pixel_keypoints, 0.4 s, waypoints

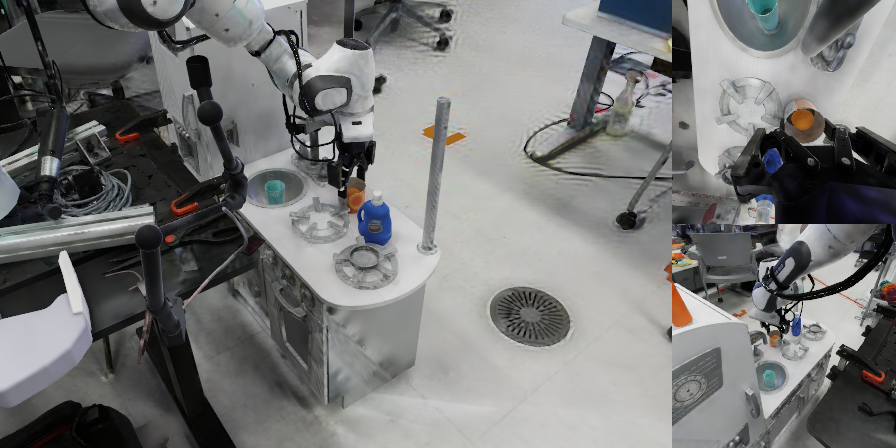R 35 -83 1369, 0 77 63, 62 -50 61, 66. Camera 865, 0 -77 -64

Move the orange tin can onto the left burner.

R515380499509454509520440491
